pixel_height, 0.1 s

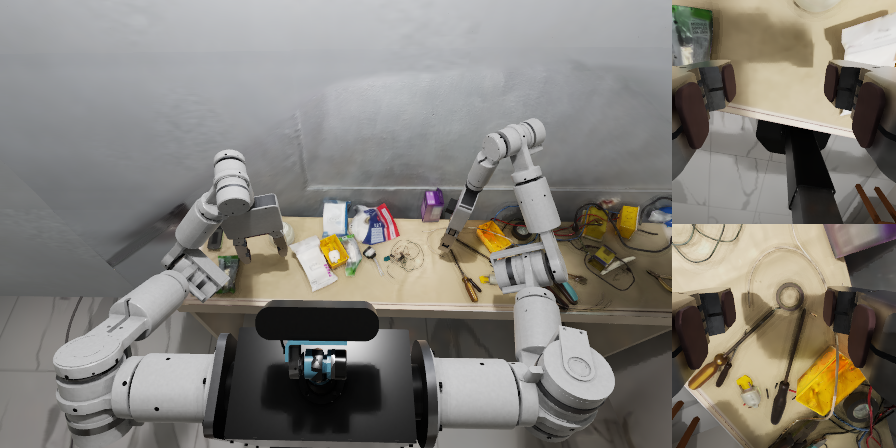R 354 1164 657, 0 100 5, 47 -4 88, 100. L -240 1115 563, 0 100 1, 98 0 18, 99. Camera 1245, -2 86 51, 100 2 0

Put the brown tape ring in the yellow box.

R458233078499496500499 L273257129500498500499
